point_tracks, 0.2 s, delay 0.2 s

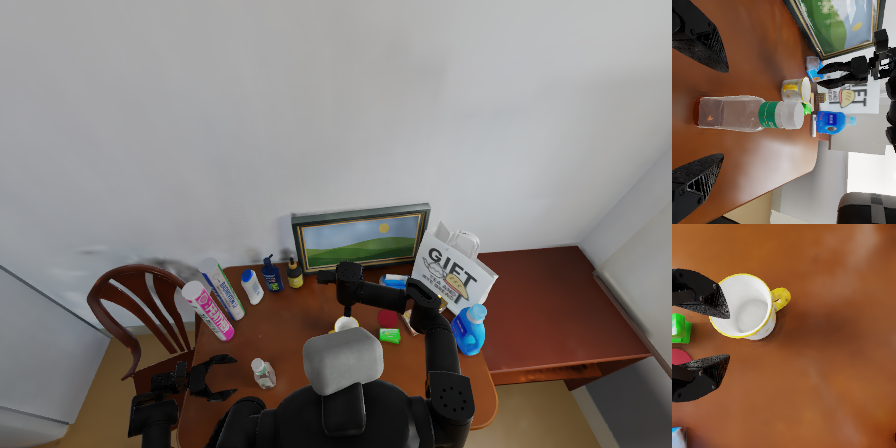R 55 362 1237, 0 76 65, 19 -64 74, 43. L -350 547 1071, 92 7 39, 22 73 -65, 91. Camera 1296, -3 -67 -74
0: (349.8, 293.2, 1.159)
1: (347.8, 317.1, 1.214)
2: (350.2, 304.1, 1.261)
10: (203.3, 379.4, 1.024)
11: (239.6, 391.6, 1.035)
12: (239.3, 359.1, 1.107)

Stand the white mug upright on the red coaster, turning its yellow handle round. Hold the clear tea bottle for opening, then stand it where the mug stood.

0: (349.8, 293.7, 1.159)
1: (347.8, 317.6, 1.214)
2: (350.1, 304.8, 1.260)
10: (206.9, 381.1, 1.042)
11: (242.7, 392.8, 1.051)
12: (242.1, 360.7, 1.124)
